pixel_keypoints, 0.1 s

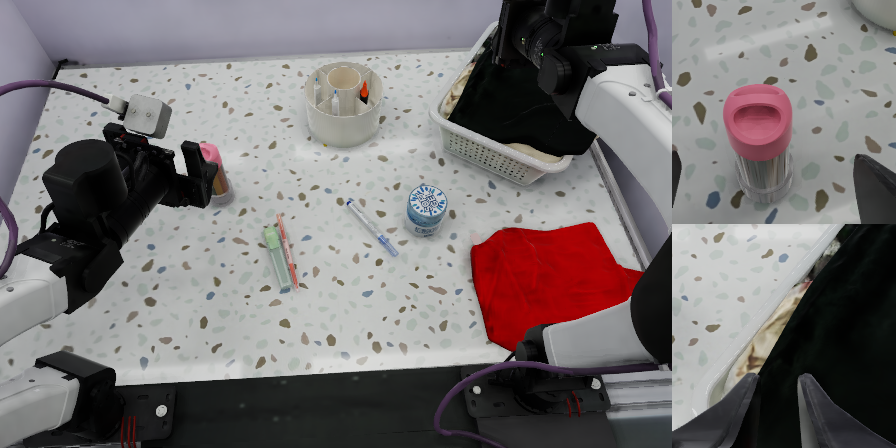R 245 -271 690, -7 -61 79, 100 -7 3, 18. L -220 -95 699, 27 -68 68, 96 23 -15, 77. Camera 718, -1 -52 -85

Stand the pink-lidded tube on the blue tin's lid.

R699267503655227504678226503 L316480551390431563332409564
